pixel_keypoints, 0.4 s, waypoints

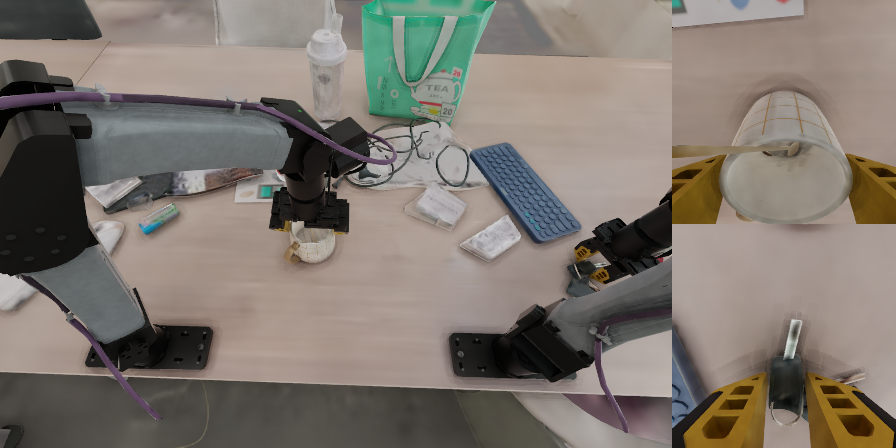R 502 82 590, -4 52 85, 33 81 -48, 26. L -46 6 575, -1 46 89, 100 5 -2, 84. Camera 566, 1 -50 -86

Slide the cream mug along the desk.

R807514500748551491755565513 L471453500500506501452504499
